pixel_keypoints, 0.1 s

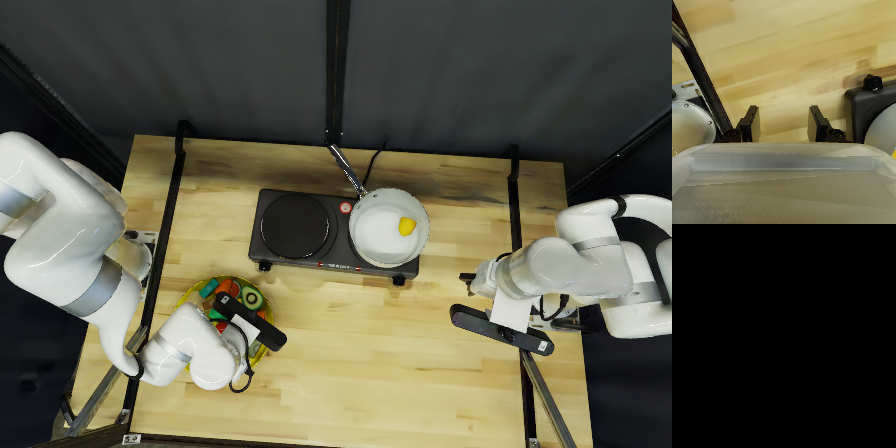R 308 143 884, -1 31 95, -94 -32 9, 45. L -250 302 997, -15 21 96, -82 -58 0, 48. Camera 1084, 1 -31 -95

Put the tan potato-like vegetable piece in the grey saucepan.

R670587500664611499631594500 L388700483383683485405705485
